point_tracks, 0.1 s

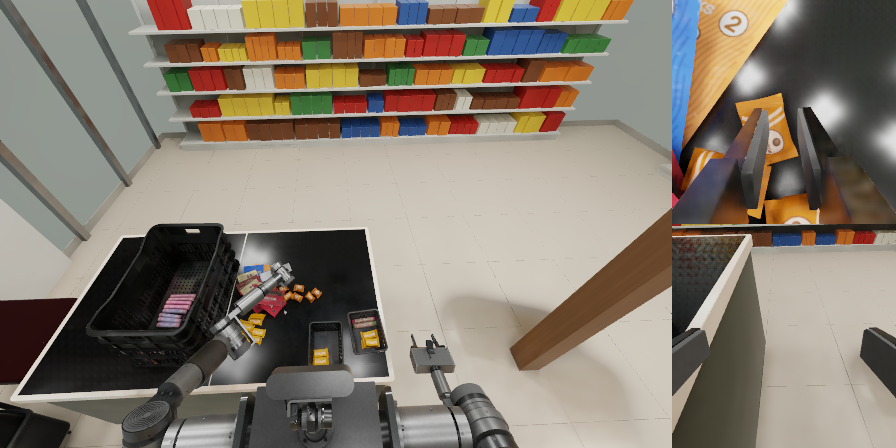R 376 493 1199, -2 -40 92, 100 -1 1, 80. L -327 285 1490, -22 32 92, 89 -31 32, 15. Camera 1312, -1 -70 -71
0: (432.1, 361.2, 1.090)
1: (411.3, 337.8, 1.199)
2: (434.2, 337.3, 1.200)
10: (275.6, 273.4, 1.379)
11: (278.3, 275.7, 1.496)
12: (272.1, 278.1, 1.484)

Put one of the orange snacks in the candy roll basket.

0: (432.1, 361.2, 1.090)
1: (411.4, 337.8, 1.199)
2: (434.2, 337.3, 1.200)
10: (275.7, 273.3, 1.379)
11: (278.2, 275.5, 1.495)
12: (272.5, 277.7, 1.485)
